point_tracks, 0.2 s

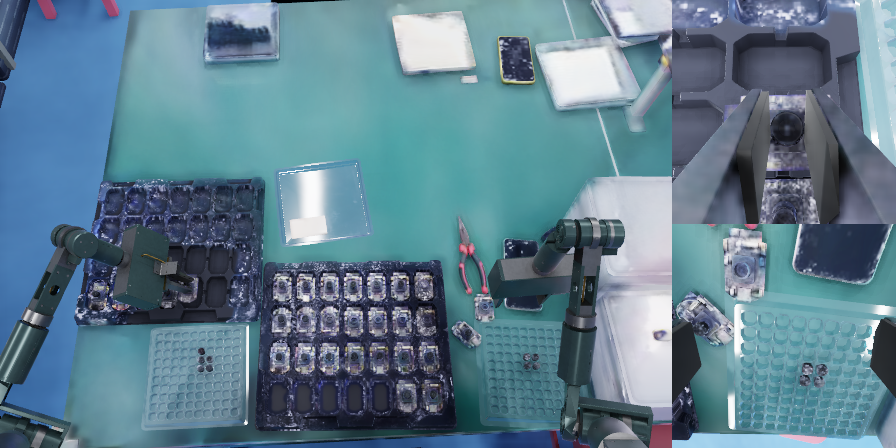R 366 149 1173, 1 48 88, 100 -7 2, 80. L -325 130 1260, 58 37 73, 1 88 -47, 15. Camera 1245, -2 -46 -89
0: (536.0, 274.7, 1.068)
1: (494.0, 300.5, 1.172)
2: (543.4, 296.8, 1.174)
10: (139.2, 266.2, 1.173)
11: (184.1, 291.8, 1.252)
12: (185.8, 276.7, 1.268)

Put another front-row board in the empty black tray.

0: (536.0, 274.6, 1.068)
1: (494.0, 300.4, 1.172)
2: (543.4, 296.7, 1.174)
10: (139.2, 266.1, 1.173)
11: (184.2, 290.3, 1.253)
12: (185.7, 278.0, 1.267)
